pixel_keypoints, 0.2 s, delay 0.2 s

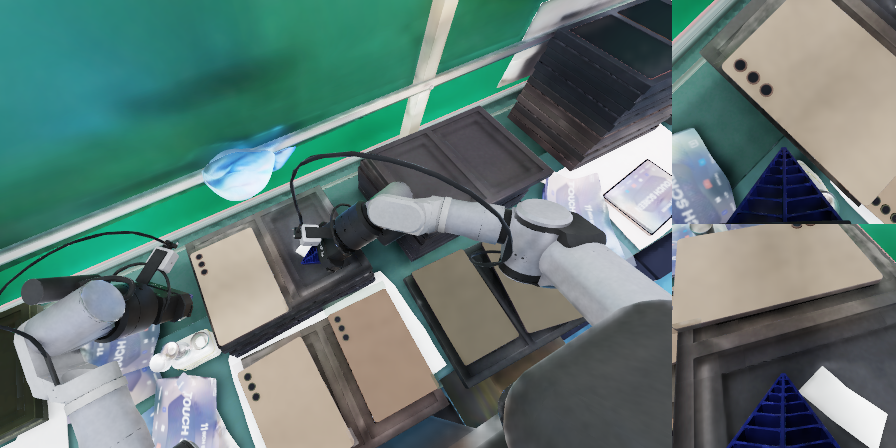R -81 96 812, -72 48 50, -22 -84 49, 0. L -330 163 723, 16 5 99, 96 23 -17, 0. Camera 868, 0 -45 -89

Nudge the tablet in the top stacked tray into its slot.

R505529509472565509471554509 L317623506360610505352606505
